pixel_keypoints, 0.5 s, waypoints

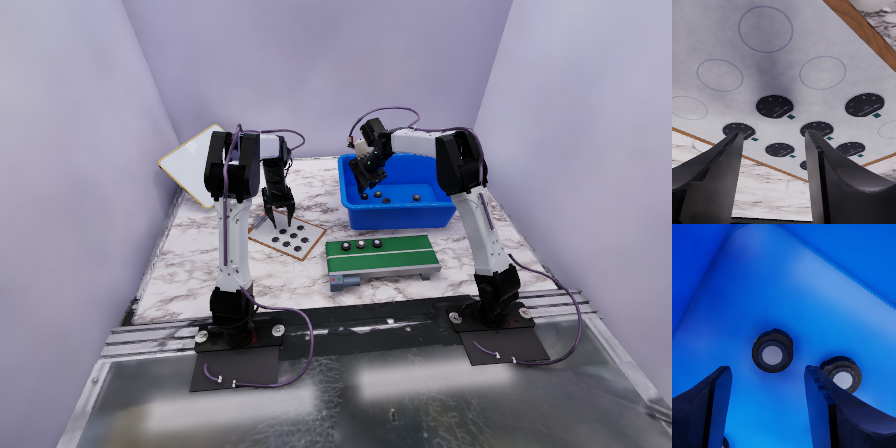R 102 -130 1104, -32 32 89, 80 -41 43, 46. L -169 -8 991, -1 74 67, 96 -17 20, 40. Camera 710, 0 -73 -68

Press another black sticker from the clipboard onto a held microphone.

R543420502519448500536437504 L442450500457494501435499499
